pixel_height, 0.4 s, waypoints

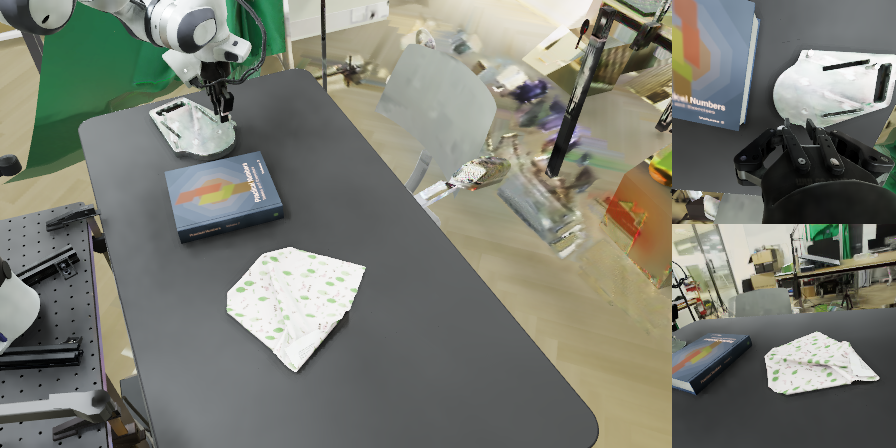R -291 815 1163, -3 100 -1, -54 -1 84, 34. Camera 909, 0 72 69, 100 0 0

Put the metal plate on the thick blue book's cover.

R177092089501487498501
